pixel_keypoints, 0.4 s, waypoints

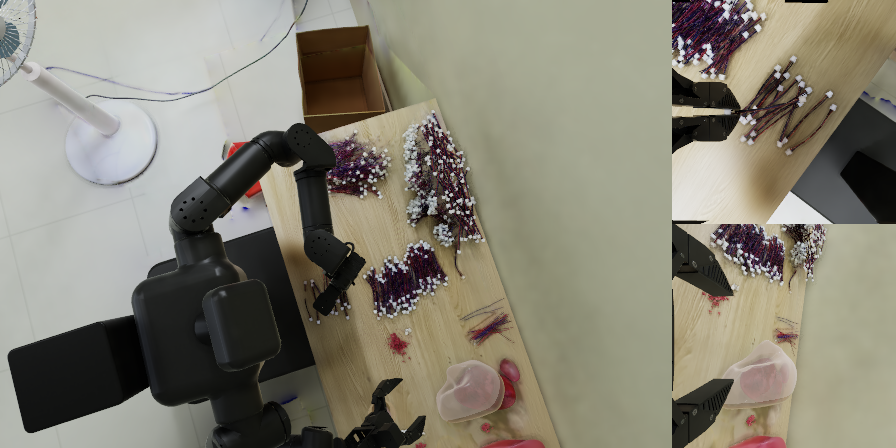R 214 463 1242, 68 -36 64, 53 84 -9, 108. L 13 148 1353, 1 11 99, -80 -59 8, 7. Camera 1421, 0 -11 -99

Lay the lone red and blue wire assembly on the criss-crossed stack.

L502584522500580520505587521
